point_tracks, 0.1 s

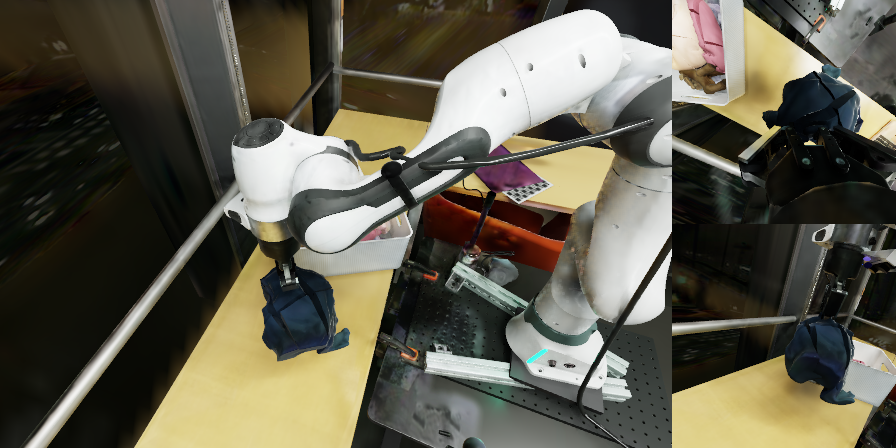R -96 114 713, 2 68 73, 25 70 -67, 31. Camera 907, 0 -69 -72
0: (280.8, 242.1, 0.626)
1: (286.6, 270.4, 0.730)
2: (290.6, 290.9, 0.696)

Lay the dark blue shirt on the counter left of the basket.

0: (266.2, 267.8, 0.622)
1: (274.3, 299.3, 0.716)
2: (275.5, 307.9, 0.702)
